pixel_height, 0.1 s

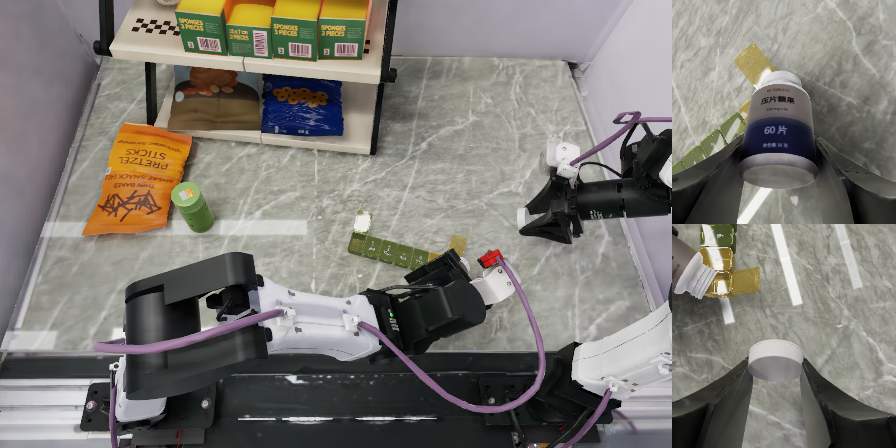R 332 642 335, -79 58 20, 25 1 97, 38. L 196 684 240, 59 49 64, 59 29 -76, 50. Camera 755, 1 89 45, 100 -2 0

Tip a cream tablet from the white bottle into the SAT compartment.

R526218114500500500462 L443278076499499508458
